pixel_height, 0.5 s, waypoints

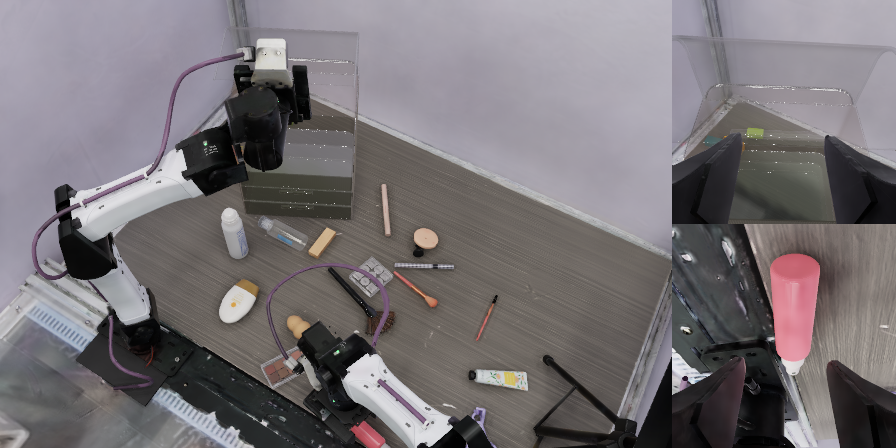R 42 1146 317, 0 100 0, 67 0 74, 56. L -90 747 768, 7 0 100, 100 -5 -7, 56. Camera 1215, 0 84 54, 100 0 0

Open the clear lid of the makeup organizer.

R359424069500500500499 L282072478502500498499
